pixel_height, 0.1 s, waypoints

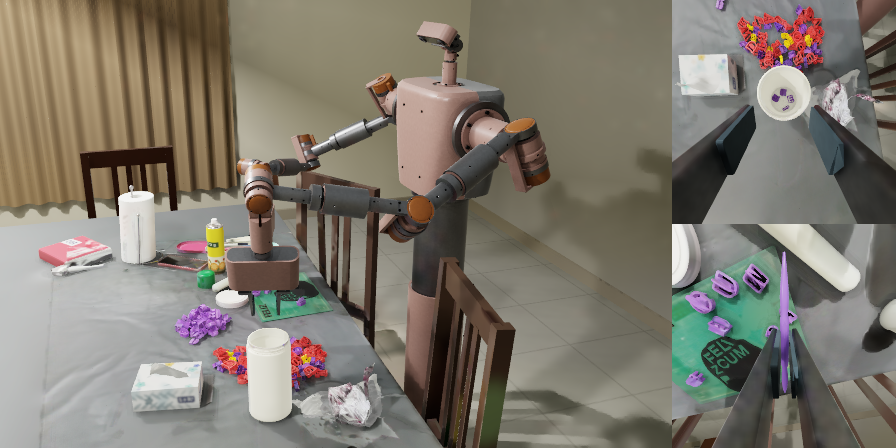R -226 859 2051, 0 100 0, 1 0 100, 6. L -151 666 1297, -3 94 34, 100 1 6, 47. Camera 950, 0 34 94, 100 0 0

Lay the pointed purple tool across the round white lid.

R255262091500506500494 L266308284501500500498
